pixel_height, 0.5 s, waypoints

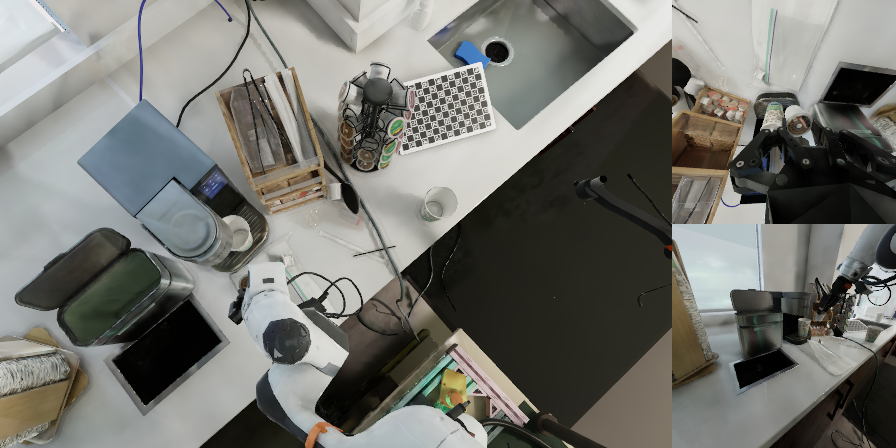R -184 951 50, -34 89 30, -69 -2 -73, 48. Camera 1188, 0 98 19, 100 -1 0

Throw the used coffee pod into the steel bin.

R221297277502493503460
